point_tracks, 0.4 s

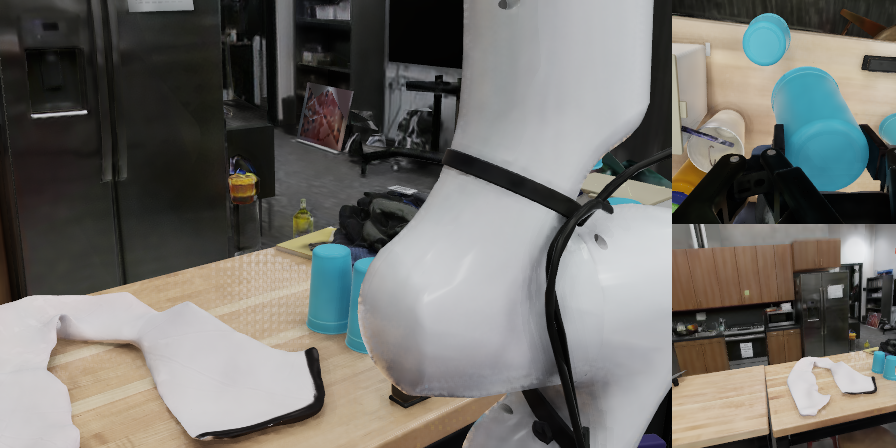R 328 -174 1016, -1 95 32, -71 22 -67, 55. Camera 488, 0 -95 -31
0: (593.1, -1.0, 0.978)
1: (596.5, 90.0, 1.041)
2: (568.2, 96.0, 0.991)

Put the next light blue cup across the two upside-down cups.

0: (481.5, 19.0, 0.967)
1: (484.2, 111.9, 1.016)
2: (468.0, 115.2, 0.992)
